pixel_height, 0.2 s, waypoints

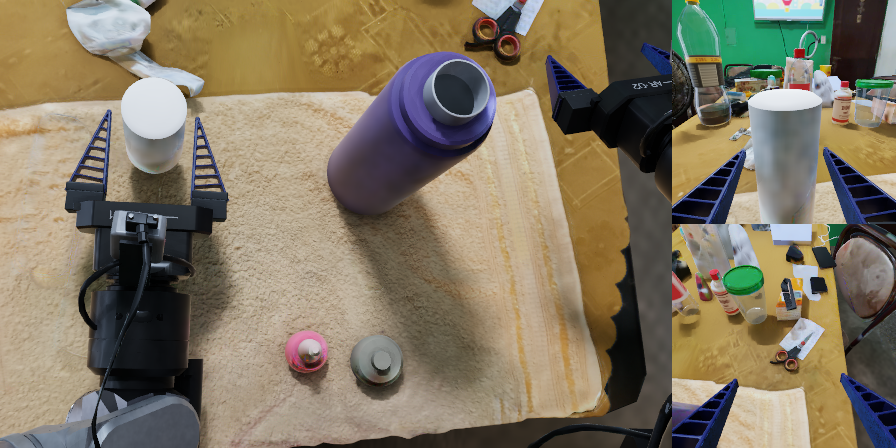R 404 666 303, -18 57 80, 98 1 21, 103. L -13 751 234, 2 -8 100, 100 0 -2, 79. Camera 862, 21 96 19, 98 -21 0

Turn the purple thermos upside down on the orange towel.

L153124111500500500507
